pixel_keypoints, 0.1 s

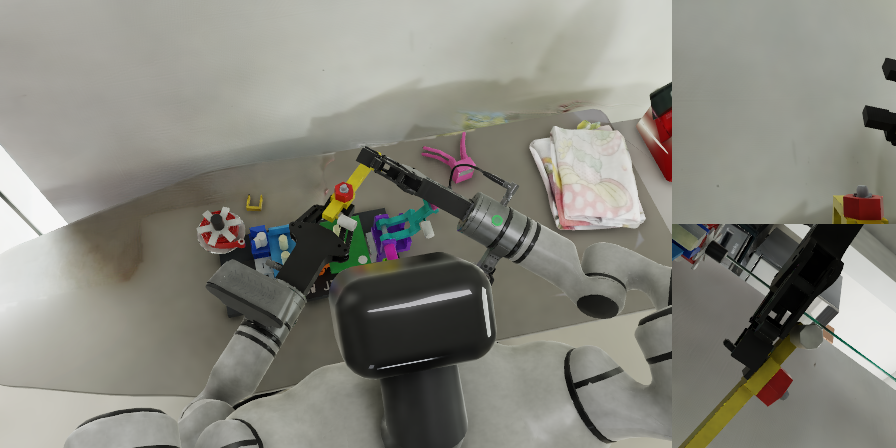R 43 -83 716, -88 -48 3, -13 17 -98, 35. L 4 -20 797, 48 -77 42, 88 42 -23, 22. Camera 870, 0 -48 -88

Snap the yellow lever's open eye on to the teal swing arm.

R624487509545417522542409529 L459583500509483503497474497
